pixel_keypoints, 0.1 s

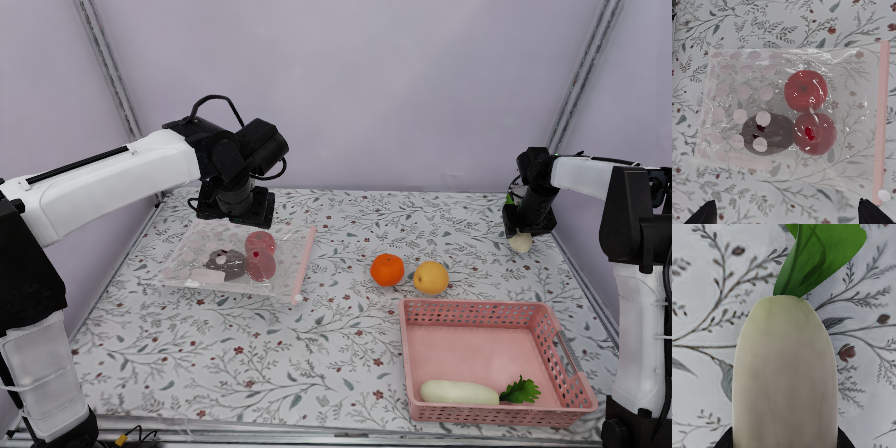R 456 25 913, 14 53 83, 99 -5 -14, 49. L -186 -15 705, -17 30 94, 98 16 13, 80. Camera 668, -1 -76 -64

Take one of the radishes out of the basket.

R694472519668514516694512517 L399454501432495501377482500
